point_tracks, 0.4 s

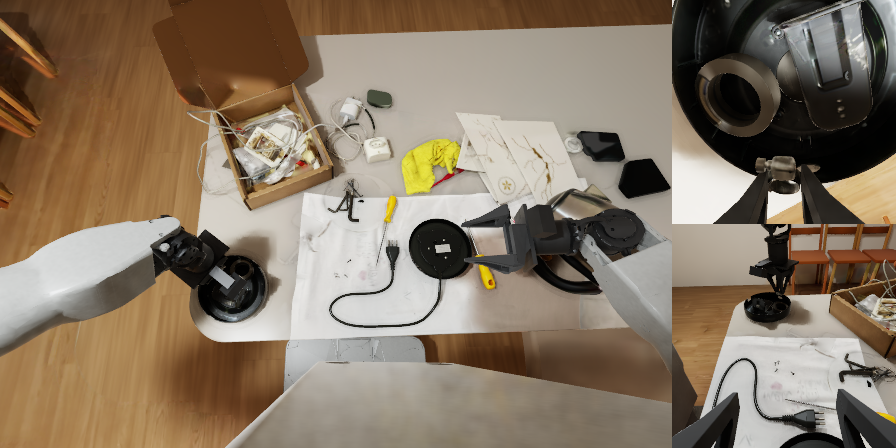R 236 31 583, -97 7 25, 1 -94 34, 60. L -267 96 735, 0 32 95, -59 77 -26, 19. Base. Head 0 70. Camera 781, -1 -34 -94
0: (547.0, 237.5, 0.553)
1: (473.2, 264.3, 0.570)
2: (467.6, 220.5, 0.597)
10: (193.1, 254.7, 0.621)
11: (209.1, 274.4, 0.730)
12: (221.3, 260.2, 0.740)
base: (0.000, 0.000, 0.000)
head: (0.000, 1.230)

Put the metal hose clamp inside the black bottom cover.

0: (547.1, 237.5, 0.553)
1: (473.2, 264.2, 0.569)
2: (467.6, 220.4, 0.597)
10: (189.4, 258.2, 0.625)
11: (207.2, 276.8, 0.734)
12: (217.5, 264.5, 0.743)
